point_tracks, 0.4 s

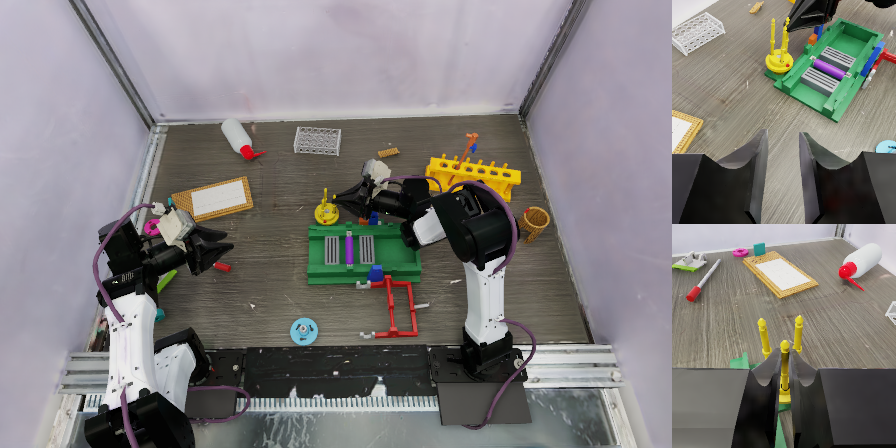R 5 -62 991, -96 -24 12, 27 -84 46, 6. L -233 33 851, 80 -42 42, 59 70 -42, 26. Camera 950, -3 -50 -87
0: (386.1, 210.2, 0.977)
1: (336.5, 203.1, 0.985)
2: (339.3, 194.2, 0.997)
10: (168.4, 266.5, 0.800)
11: (229.6, 247.7, 0.841)
12: (219.2, 232.0, 0.861)

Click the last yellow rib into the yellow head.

0: (386.2, 211.1, 0.980)
1: (335.5, 207.7, 0.983)
2: (340.7, 191.9, 1.006)
10: (168.3, 266.5, 0.800)
11: (229.7, 247.8, 0.841)
12: (219.1, 231.8, 0.861)
